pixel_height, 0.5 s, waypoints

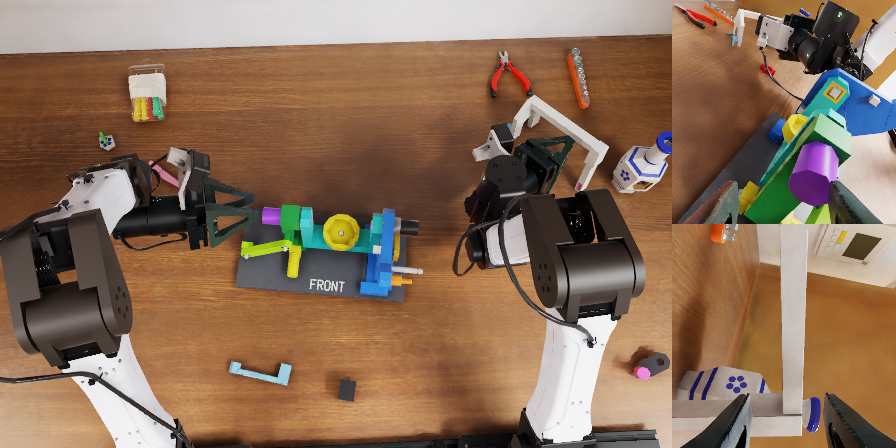R 376 806 445, 80 6 60, -8 -98 20, 37. L -126 779 331, 98 14 16, 21 -49 -84, 45. Camera 906, 1 93 36, 100 -1 0

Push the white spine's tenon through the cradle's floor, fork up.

R574143099499499500501 L248207127500501500500
